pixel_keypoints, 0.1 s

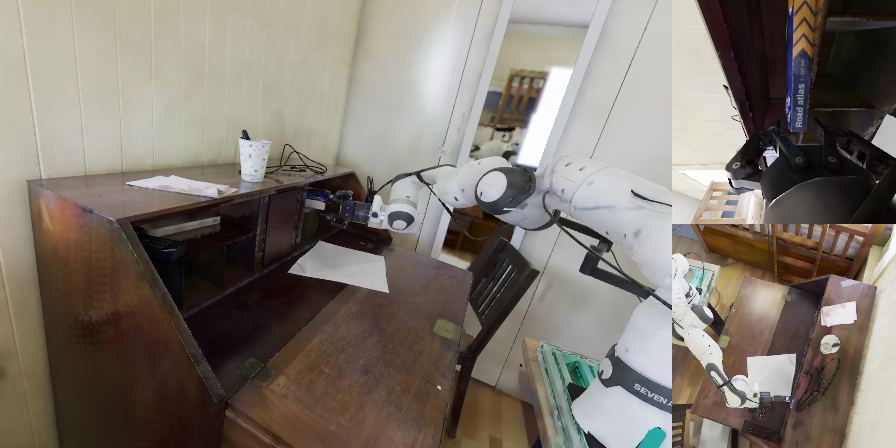R -44 -68 1181, -98 -20 8, -16 93 32, 58. Camera 461, 17 -93 -32

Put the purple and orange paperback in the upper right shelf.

R520482498489459500486485497
